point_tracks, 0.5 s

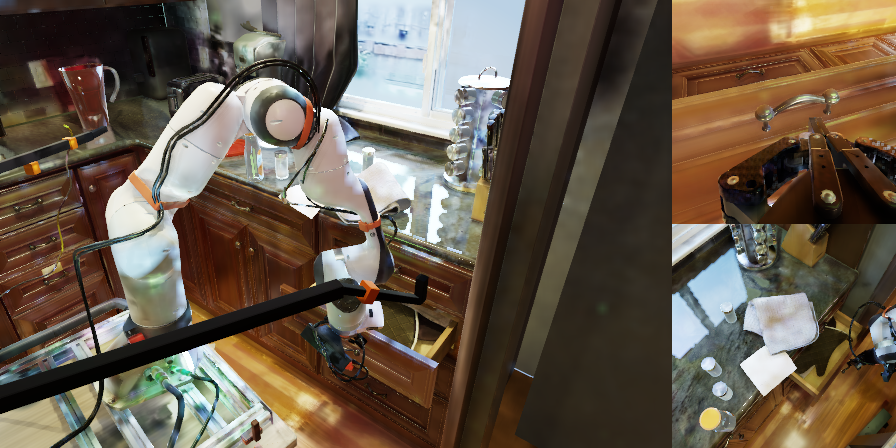R 27 308 1221, 2 47 88, -74 -58 33, 0. Camera 639, 0 -86 -51
0: (345.9, 324.2, 1.115)
1: (348.6, 338.8, 1.217)
2: (343.0, 333.8, 1.224)

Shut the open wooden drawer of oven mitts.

0: (370.2, 304.2, 1.198)
1: (377.7, 312.0, 1.307)
2: (372.3, 307.8, 1.314)
